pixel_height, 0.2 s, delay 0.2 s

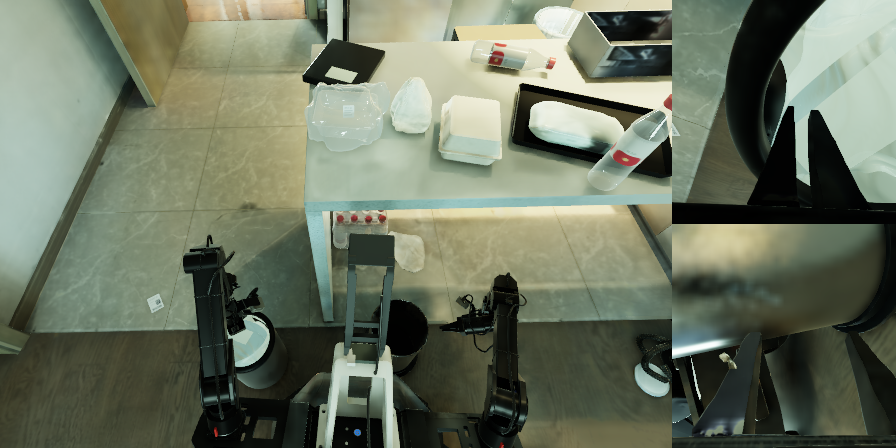R 368 1302 377, -92 40 1, 40 91 12, 44. L -342 1176 362, 0 100 1, 43 1 -90, 5. Camera 1477, -1 84 54, 100 1 0

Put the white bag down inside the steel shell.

R442329175500500500501 L240326295499500500515
